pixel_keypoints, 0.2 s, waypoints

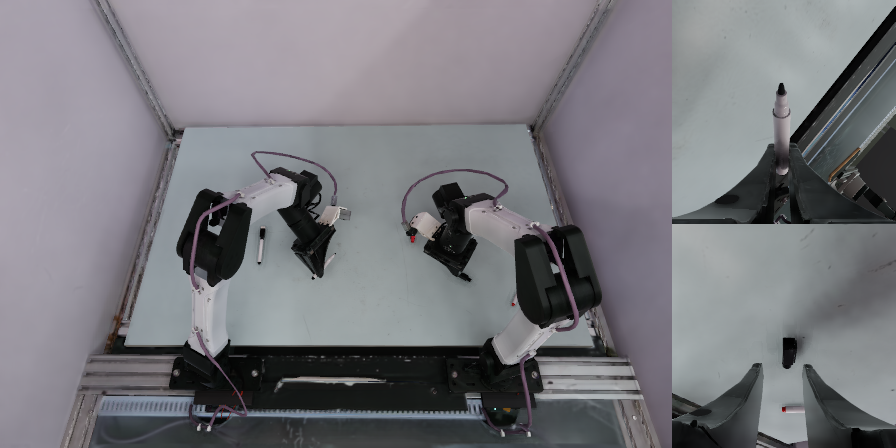R 297 103 1007, 1 47 88, 55 -74 39, 31. L -39 111 984, 52 74 43, 57 7 -82, 8. Camera 974, -3 -51 -86

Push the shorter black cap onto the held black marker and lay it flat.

R634530499617578494627551499 L456515500486570503482567497
